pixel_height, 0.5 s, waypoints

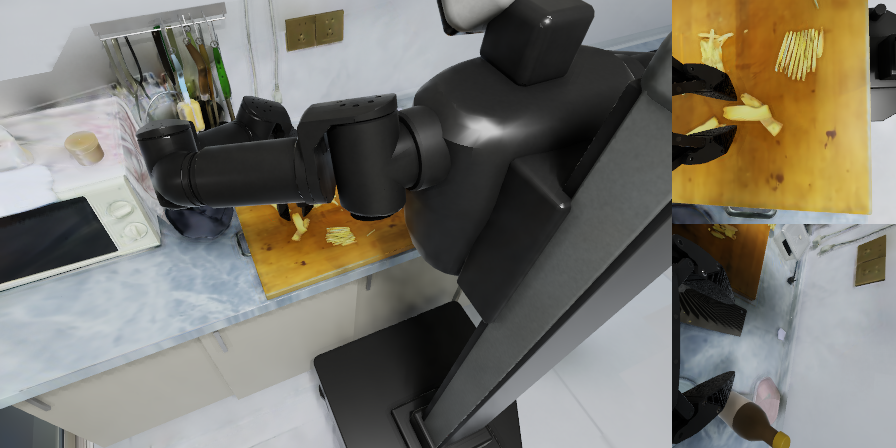R 426 650 949, -48 58 66, 80 -1 59, 92. L -106 828 706, 0 100 0, -93 0 -37, 34. Camera 865, 0 77 63, 100 0 0

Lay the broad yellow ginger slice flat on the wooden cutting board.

L297216034500500500502
